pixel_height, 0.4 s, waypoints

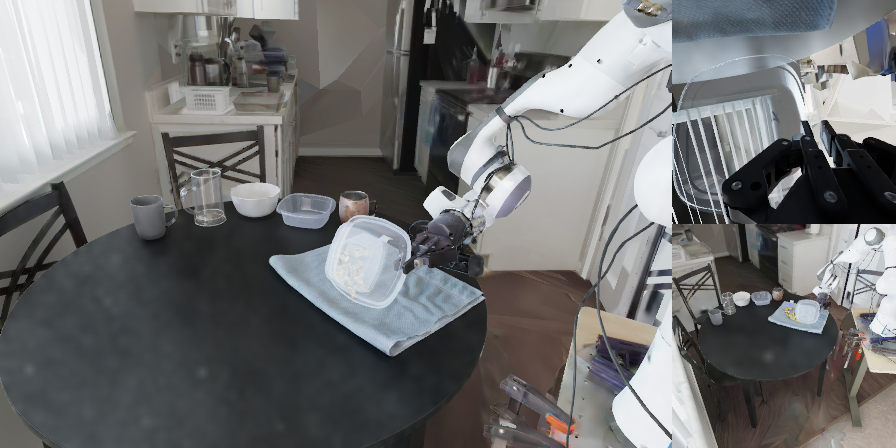R 136 402 712, -72 18 -67, 66 -13 -74, 16. Camera 550, 1 41 91, 100 -2 0

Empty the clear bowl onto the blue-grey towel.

R390275157537499465484
